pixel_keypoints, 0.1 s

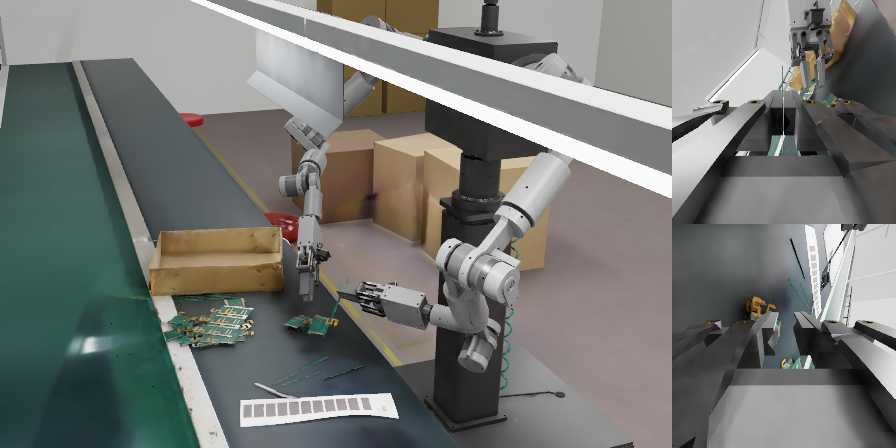R -73 170 1957, -4 81 -58, -23 -57 -79, 18. L 21 156 1838, -86 -18 48, 26 65 71, 1. Camera 917, 0 -94 -34

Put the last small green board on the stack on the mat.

R476549484479617483474602480 L554617500508603498507598501
